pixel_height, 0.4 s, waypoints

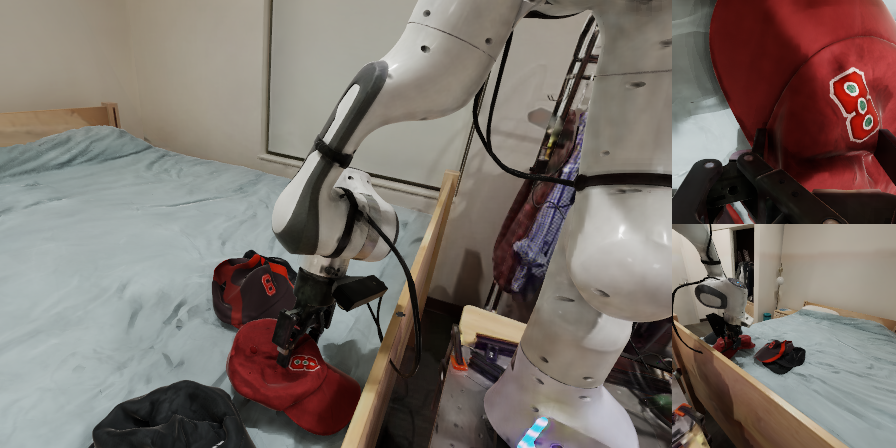R -24 488 470, -18 95 -26, -54 -31 -78, 78. Camera 573, 4 42 91, 100 -10 0

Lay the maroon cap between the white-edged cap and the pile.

R297354081504501500461
